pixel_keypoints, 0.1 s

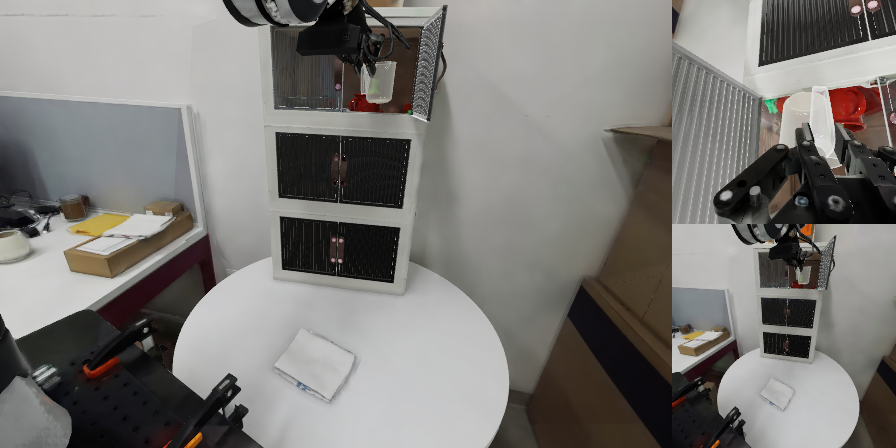R 70 -357 700, 40 31 86, -85 -24 48, 24. Camera 624, 3 -92 -40

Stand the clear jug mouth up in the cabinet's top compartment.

R514182491538252500530252484
